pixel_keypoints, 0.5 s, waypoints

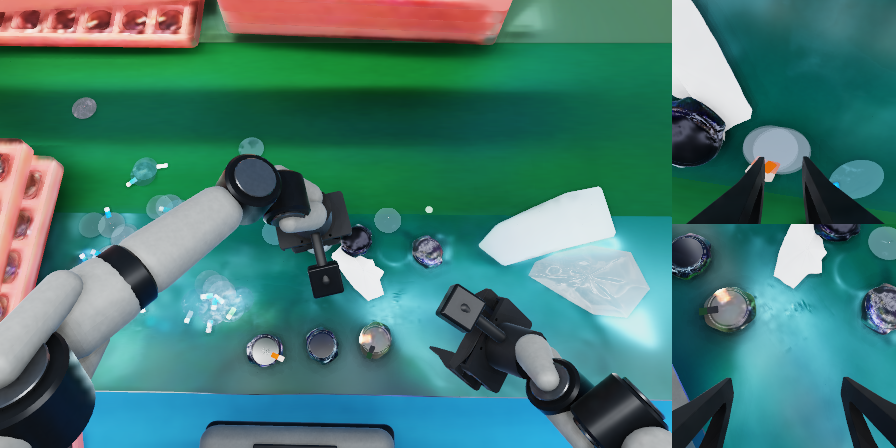R 157 144 704, -51 -5 86, 53 -80 27, 68. L -33 22 798, 1 32 95, -97 22 -6, 23. Camera 794, -2 -32 -95

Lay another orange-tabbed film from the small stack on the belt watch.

R684691500597700499629614501 L477485516466529513495518513
